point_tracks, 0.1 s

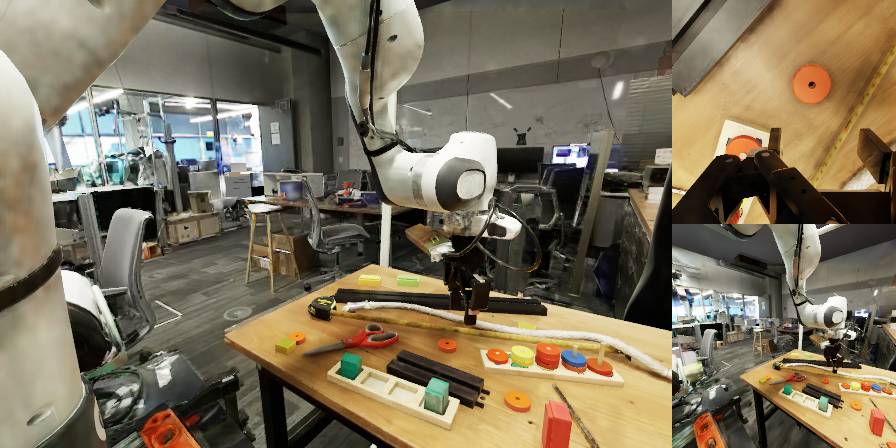R 250 177 659, 2 98 22, -11 -21 97, 55. Camera 395, -3 -98 -21
0: (465.8, 255.7, 0.633)
1: (471.6, 323.0, 0.623)
2: (453.4, 304.9, 0.696)

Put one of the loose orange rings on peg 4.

0: (458.7, 256.5, 0.636)
1: (464.4, 323.6, 0.625)
2: (447.8, 305.8, 0.697)
